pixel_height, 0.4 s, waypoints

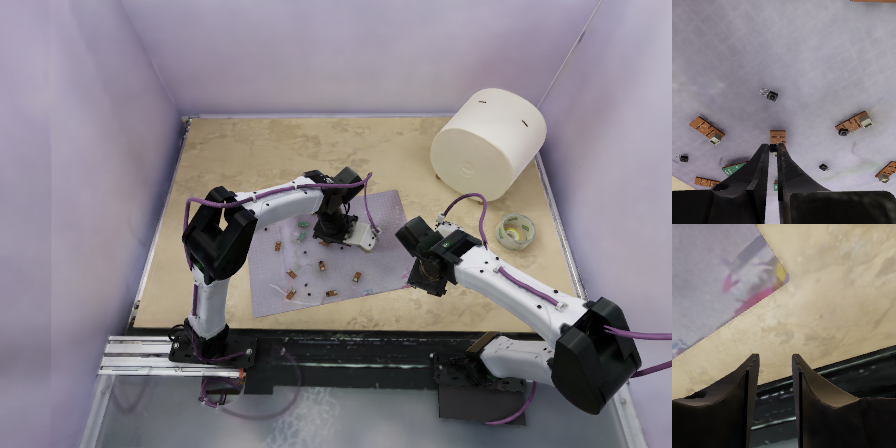R 181 836 297, 13 95 30, 91 1 -41, 25. L -41 881 442, 19 98 -6, -40 3 -92, 5. Camera 915, -3 87 48, 100 3 0

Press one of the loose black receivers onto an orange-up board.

R424285079500500500501 L330240036498503497497
